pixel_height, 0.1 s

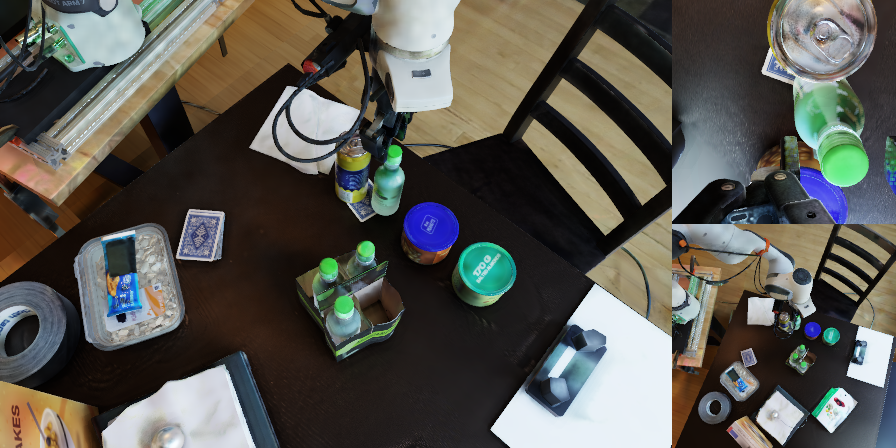R 76 597 441, -2 100 -1, 59 2 81, 46. Camera 774, 0 89 46, 100 0 0

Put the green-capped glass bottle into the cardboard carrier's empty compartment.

R394152161501501497501
